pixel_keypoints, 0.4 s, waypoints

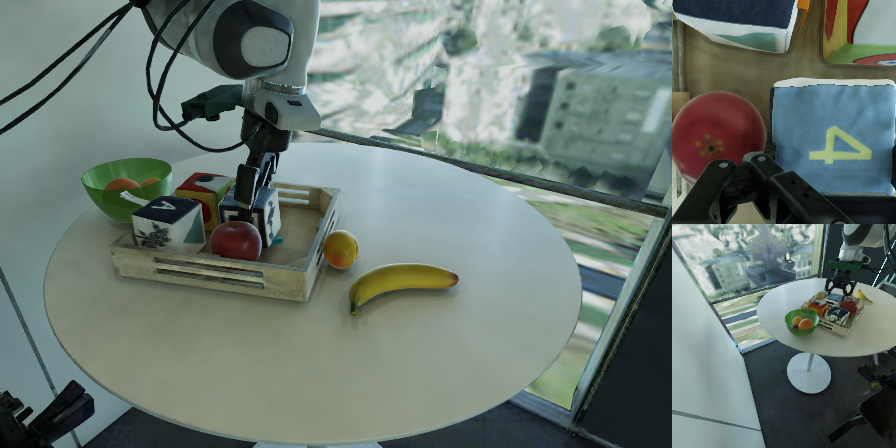R -139 -29 703, -26 83 50, 17 -47 86, 72. Camera 398, 3 -87 -50

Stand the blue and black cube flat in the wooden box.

R430379514412486542422465490
